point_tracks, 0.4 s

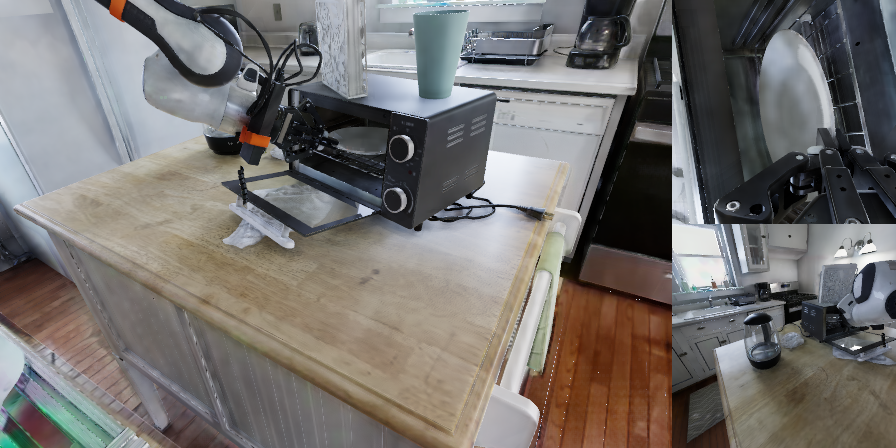R -10 -164 769, 88 21 43, -38 85 37, 5. Camera 378, -5 -85 -53
0: (275.0, 123.8, 0.717)
1: (333.4, 137.3, 0.764)
2: (328.7, 148.7, 0.774)

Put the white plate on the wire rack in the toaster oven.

0: (274.3, 122.8, 0.715)
1: (334.3, 132.9, 0.760)
2: (326.8, 151.1, 0.774)
